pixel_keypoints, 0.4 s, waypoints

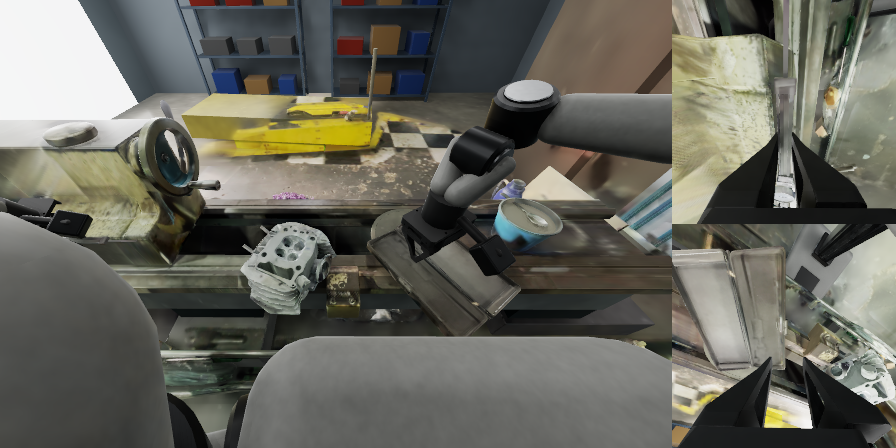R 162 51 418, -1 70 72, -85 37 -37, 38. L -549 35 479, 1 40 92, -3 92 -40, 15. Base. Camera 518, 0 -70 -72

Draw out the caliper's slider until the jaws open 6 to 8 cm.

R610467500599531502574552497 L164486497240529504244516492 B500500500
